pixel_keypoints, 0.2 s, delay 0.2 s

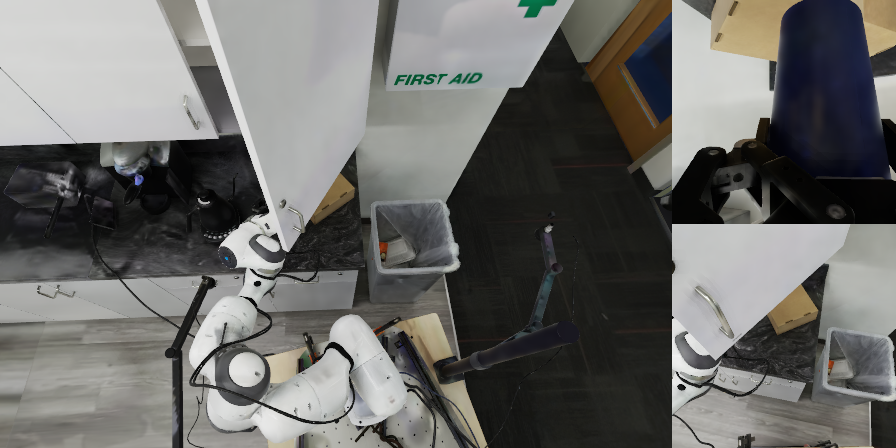R -185 -74 1256, 34 -49 80, -91 -37 16, 78. Camera 1356, 0 -44 -90

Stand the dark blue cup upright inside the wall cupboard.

R412457418440441429425432425
